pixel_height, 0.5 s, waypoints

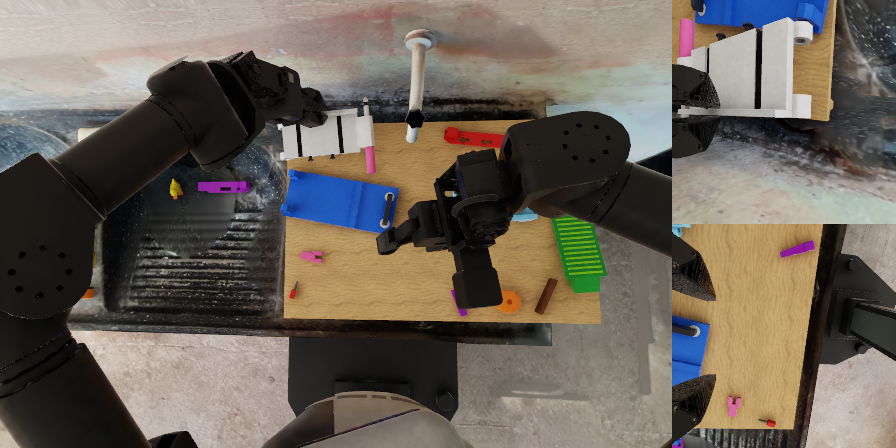R 60 715 39, -27 94 -22, -95 -30 -7, 73. L -92 757 310, 41 90 15, -7 -13 99, 6. Camera 890, -9 99 12, 100 9 0

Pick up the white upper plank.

R424233181522481482501 L323113133500500500494
